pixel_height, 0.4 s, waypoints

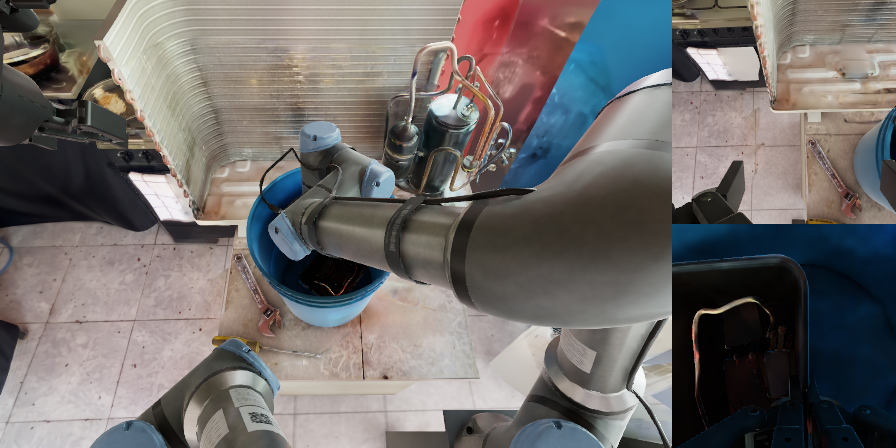R -22 745 366, 0 96 -29, -78 18 59, 5. L -316 340 326, 1 88 47, 100 -2 1, 88. Camera 875, 1 86 51, 100 -2 0

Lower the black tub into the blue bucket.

R322256112500500500495
